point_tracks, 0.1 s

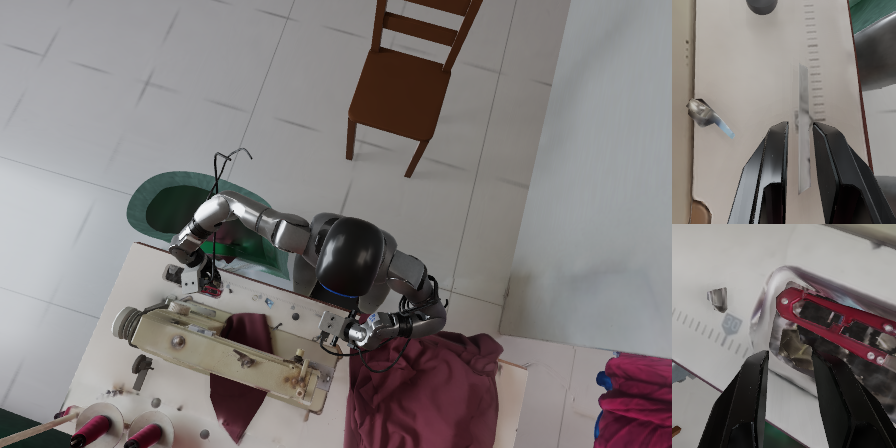R -354 165 1190, 31 64 71, -95 20 24, 24. L -20 274 1152, -58 -6 81, 38 -90 20, 14. Camera 1201, 0 -23 -97
0: (191.5, 256.9, 1.105)
1: (221.2, 279.4, 1.185)
2: (208.0, 281.9, 1.195)
10: (355.2, 332.7, 1.055)
11: (331.2, 315.2, 1.156)
12: (326.6, 326.5, 1.149)

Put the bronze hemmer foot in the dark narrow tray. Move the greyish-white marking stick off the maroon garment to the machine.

0: (194.3, 259.6, 1.072)
1: (225.4, 281.6, 1.153)
2: (212.1, 285.2, 1.161)
10: (363.6, 338.5, 1.011)
11: (336.9, 322.0, 1.111)
12: (333.3, 333.9, 1.104)
